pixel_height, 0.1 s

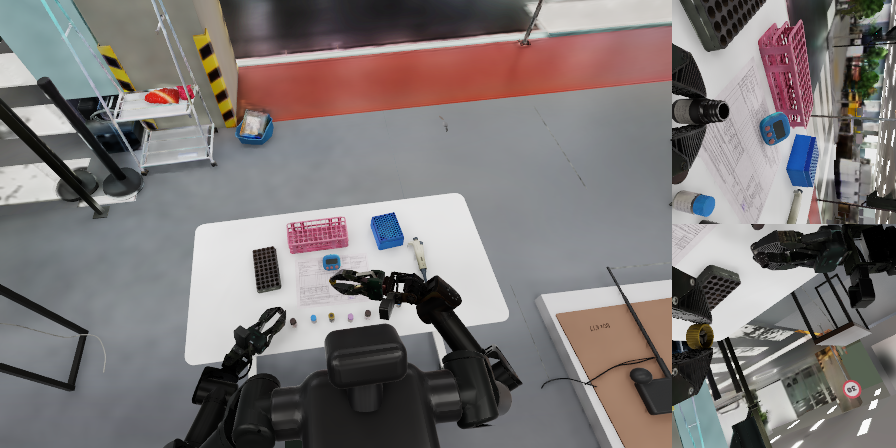R -38 1118 497, -96 21 20, -9 -88 47, 22. L -235 1304 464, 53 25 81, 84 -4 -54, 22. Camera 1366, -2 84 54, 100 3 0

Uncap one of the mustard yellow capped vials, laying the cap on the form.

R330281224482509504487 L278313046498486503485
